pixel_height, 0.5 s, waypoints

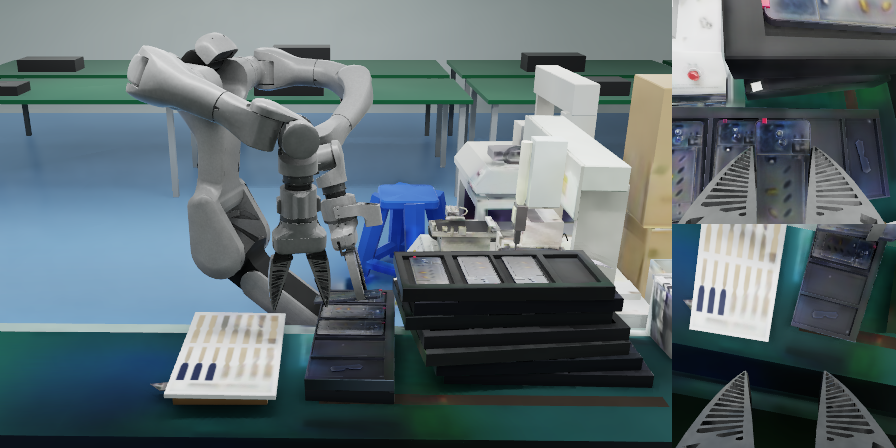R -72 647 1322, 0 100 0, 98 0 18, 93. L 61 771 1639, 25 95 -21, -9 -19 -98, 71. Camera 922, 0 34 94, 100 0 0

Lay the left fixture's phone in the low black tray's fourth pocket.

R300302275500500500501 L363317135497502498488
